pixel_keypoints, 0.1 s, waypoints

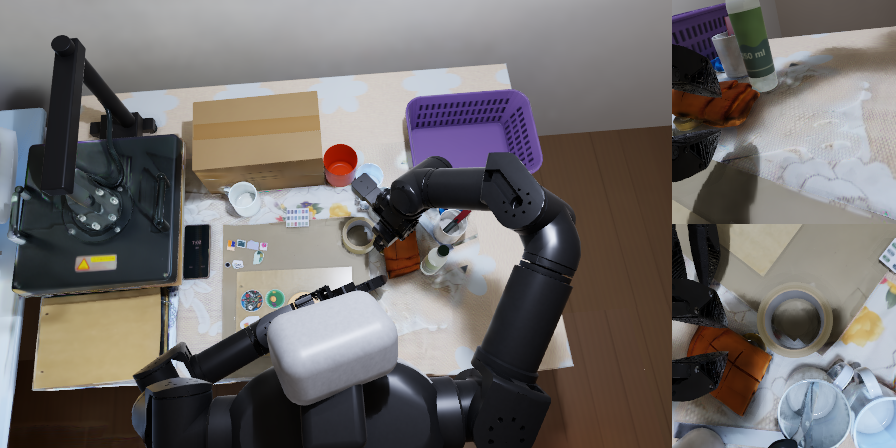R 132 47 1230, 0 29 96, 75 -63 19, 24. L 116 152 1253, 71 -22 67, -58 36 73, 32. Camera 1296, -1 -29 -96

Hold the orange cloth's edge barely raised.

R555508500545534501555520499 L515604508540587508554579503
